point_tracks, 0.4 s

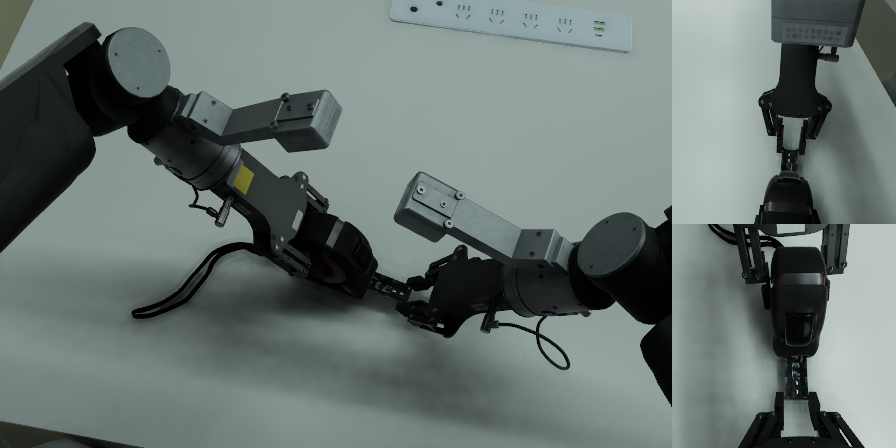R 79 73 880, -58 16 80, 41 -79 46, 22. L -15 21 869, 64 54 55, -28 83 -48, 43. Camera 821, 0 -50 -86
0: (502.9, 283.6, 0.785)
1: (407.2, 314.0, 0.871)
2: (422.6, 279.2, 0.890)
10: (235.7, 176.7, 0.803)
11: (311.6, 272.7, 0.853)
12: (330.3, 218.6, 0.884)

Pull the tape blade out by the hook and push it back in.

0: (466.9, 269.5, 0.790)
1: (379.0, 292.1, 0.881)
2: (386.7, 275.4, 0.890)
10: (235.4, 176.3, 0.802)
11: (313.8, 265.5, 0.857)
12: (328.0, 224.7, 0.880)
